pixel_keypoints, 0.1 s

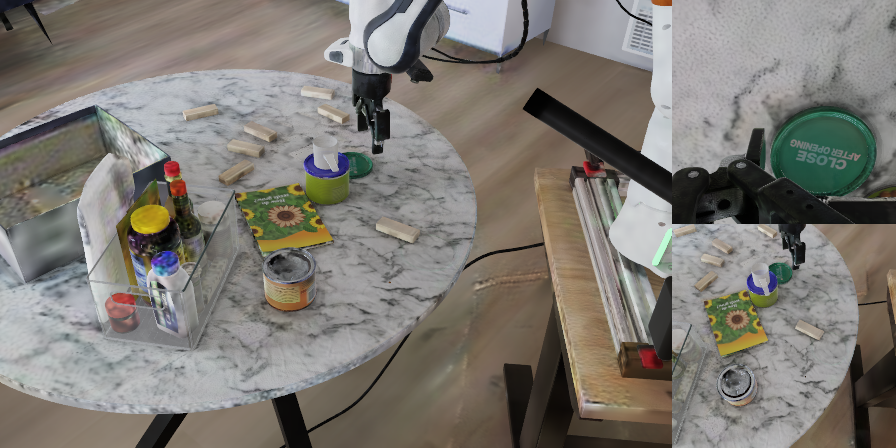R 68 -164 1443, 1 78 62, 29 60 -75, 88. Camera 814, -1 -79 -62

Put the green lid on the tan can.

R533299502524361500541399502
